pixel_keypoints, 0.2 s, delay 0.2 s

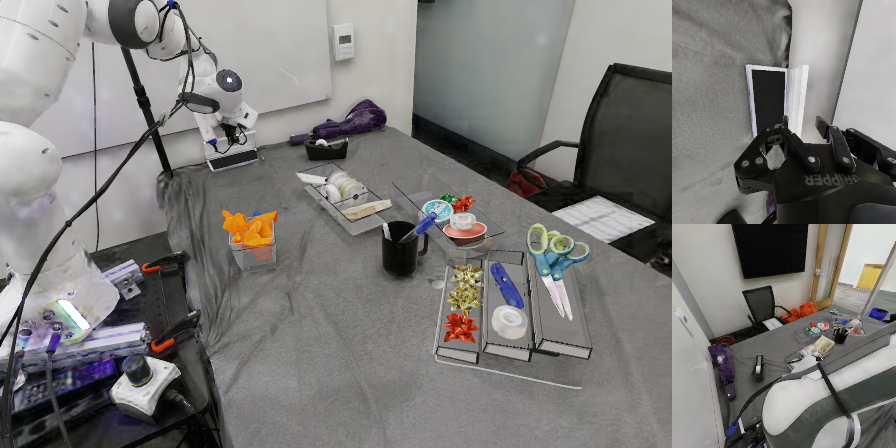R -380 -313 1383, -27 23 94, -37 -92 12, 50. Camera 618, -7 -82 -57

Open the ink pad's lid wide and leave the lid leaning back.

R394345516397380515392358514
